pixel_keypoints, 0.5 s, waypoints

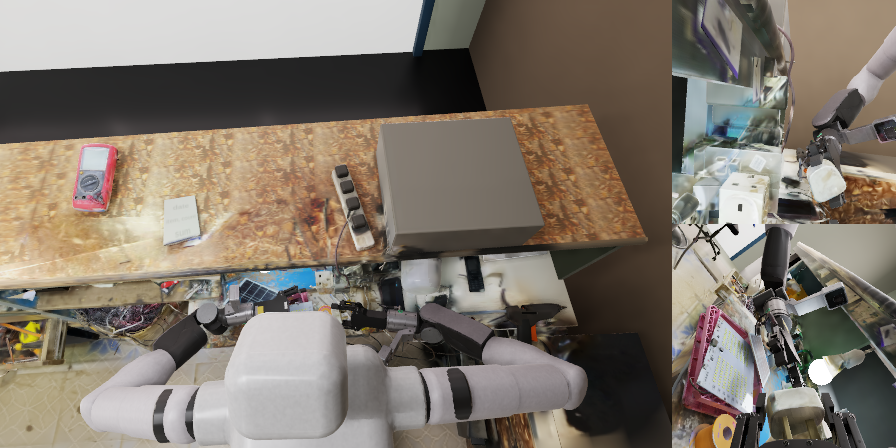R 1 248 1060, -99 -10 14, 1 -84 -54, 51. L -94 225 1095, 99 -17 1, 14 83 -53, 70. Camera 1218, 0 -42 -91

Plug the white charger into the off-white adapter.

R544643500500640490501628511 L437664476480670456478630490
